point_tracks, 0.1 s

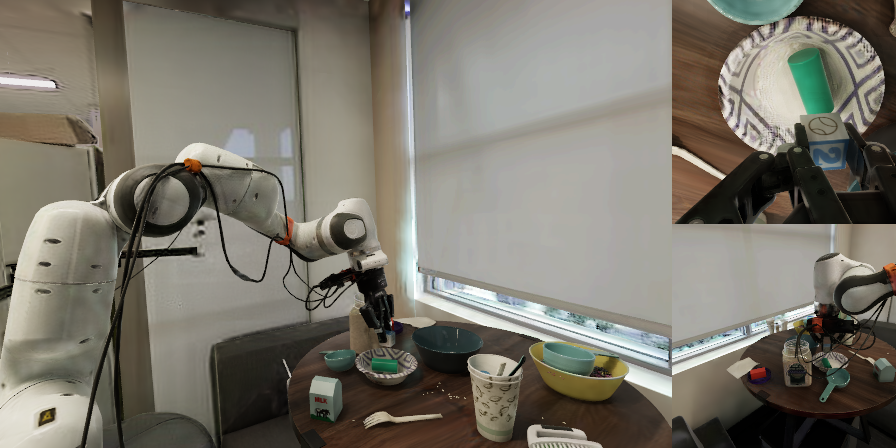R 122 276 810, 24 97 -10, 58 -6 82, 31. Camera 416, -4 -100 -5
0: (373.2, 287.6, 0.821)
1: (380.6, 339.0, 0.789)
2: (389.8, 332.0, 0.830)

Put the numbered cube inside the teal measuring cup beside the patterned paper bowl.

0: (357.6, 285.7, 0.823)
1: (369.6, 334.1, 0.806)
2: (373.4, 331.1, 0.822)
